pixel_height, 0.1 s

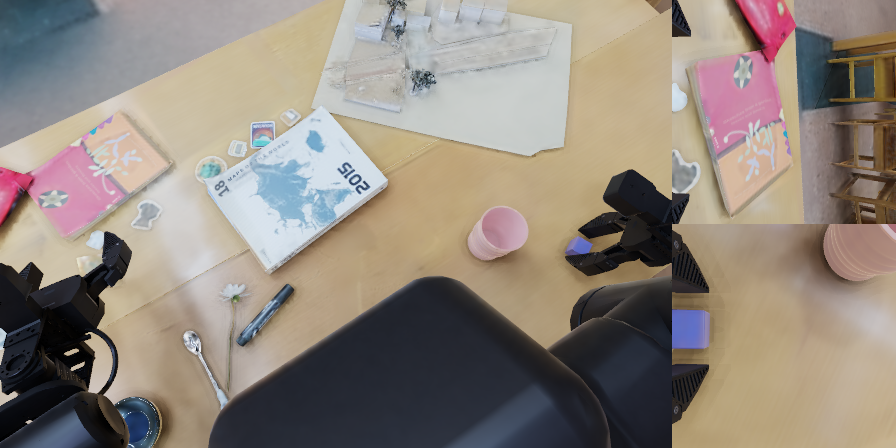R 440 758 215, -22 97 14, 54 0 84, 57. L -399 645 183, -35 57 74, 91 0 42, 108. Camera 783, 0 95 32, 100 0 0

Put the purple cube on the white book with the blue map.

R580247025500500500495
